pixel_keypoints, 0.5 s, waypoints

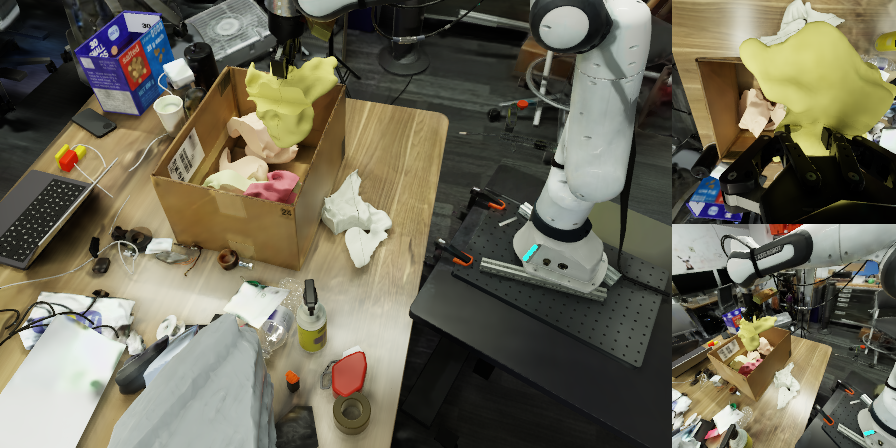R -111 -324 1138, -10 59 80, -22 77 -60, 43. Camera 1141, 0 -62 -78

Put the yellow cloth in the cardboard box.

R427193545433261530429270552
